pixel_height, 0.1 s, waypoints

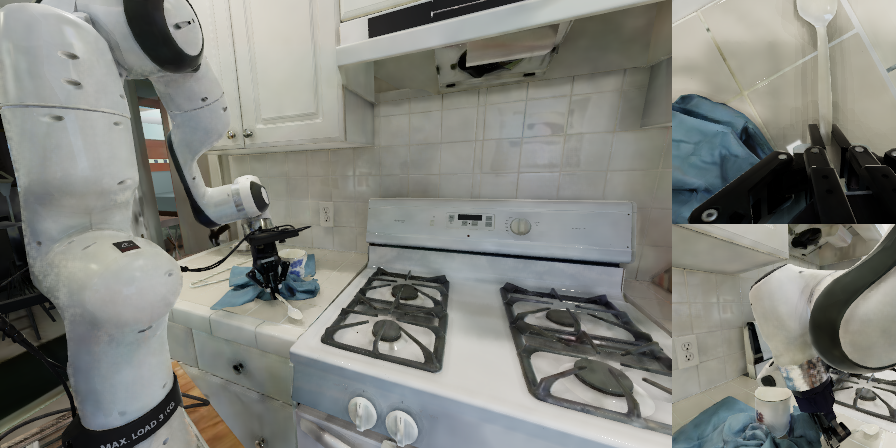R -189 365 715, 22 94 -27, -79 1 -61, 7. Camera 396, -1 22 97, 100 4 0

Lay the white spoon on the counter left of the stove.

R277300018494502497493
